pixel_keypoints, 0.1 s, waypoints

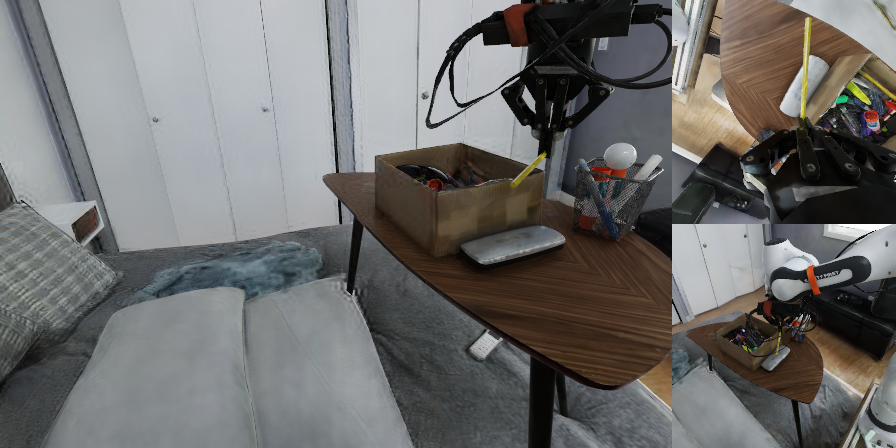R 290 -105 552, 11 89 44, -76 -21 61, 6. Camera 319, -5 -91 -42

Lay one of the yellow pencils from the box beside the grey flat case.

R761323421750468429734463430
